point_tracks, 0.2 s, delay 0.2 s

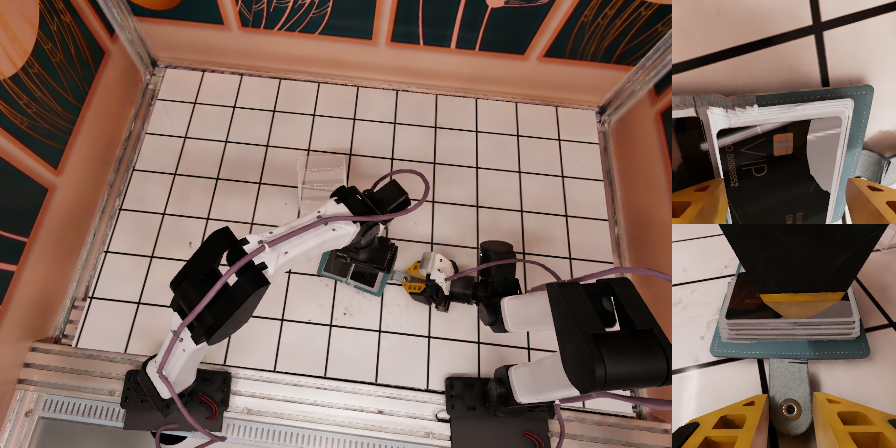R 151 115 870, -86 -11 50, 32 -87 37, 20. L 69 78 871, 20 42 88, 92 23 -31, 56. Camera 868, 1 -36 -93
0: (467.3, 289.8, 0.810)
1: (406.2, 288.2, 0.863)
2: (411.2, 270.3, 0.878)
10: (360.8, 238.7, 0.765)
11: (386.6, 266.0, 0.859)
12: (352.0, 256.6, 0.883)

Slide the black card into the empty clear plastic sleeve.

0: (467.3, 289.9, 0.810)
1: (406.3, 287.8, 0.863)
2: (411.0, 270.9, 0.877)
10: (356.6, 240.0, 0.762)
11: (383.2, 267.4, 0.856)
12: (348.4, 257.9, 0.880)
